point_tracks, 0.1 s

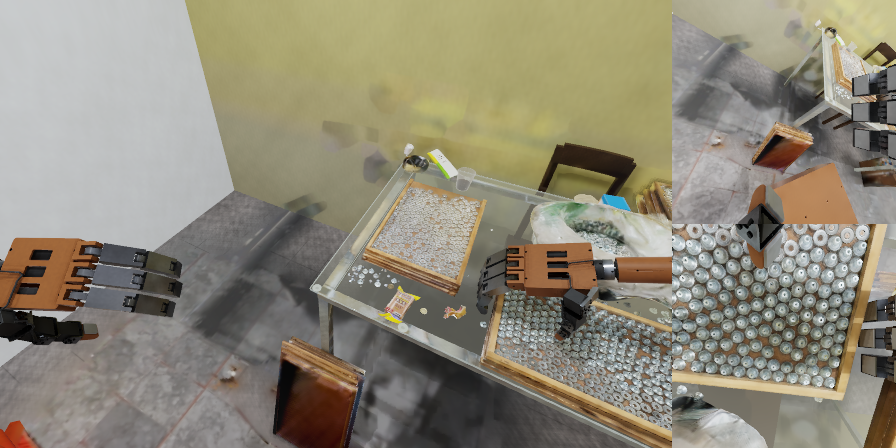R 486 222 759, 47 78 42, 16 39 -91, 114, tips -128 -30 147, -225 -161 110, -203 -194 109, -176 -221 96. L -442 177 633, -4 50 87, 72 -59 37, 112, tips -132 39 142, -206 169 114, -181 200 112, -150 222 102. Base. Camera 736, 0 -74 -67
0: (529.3, 282.0, 0.709)
1: (521.3, 300.2, 0.820)
2: (563.2, 337.5, 0.699)
3: (-0.128, -0.030, 0.147)
4: (-0.225, -0.161, 0.110)
5: (-0.203, -0.194, 0.109)
6: (-0.176, -0.221, 0.096)
10: (71.3, 294.8, 0.529)
11: (144.1, 291.1, 0.657)
12: (78.6, 337.3, 0.608)
13: (-0.132, 0.039, 0.142)
14: (-0.206, 0.169, 0.114)
15: (-0.181, 0.200, 0.112)
16: (-0.150, 0.222, 0.102)
base: (0.000, 0.000, 0.000)

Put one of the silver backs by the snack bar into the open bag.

0: (531.5, 285.5, 0.703)
1: (523.2, 303.3, 0.814)
2: (565.8, 341.4, 0.693)
5: (-0.203, -0.194, 0.108)
6: (-0.175, -0.220, 0.096)
10: (71.3, 294.7, 0.529)
11: (144.4, 290.8, 0.657)
12: (78.2, 337.4, 0.608)
14: (-0.207, 0.170, 0.112)
15: (-0.183, 0.201, 0.111)
16: (-0.151, 0.223, 0.101)
base: (0.000, 0.000, 0.001)
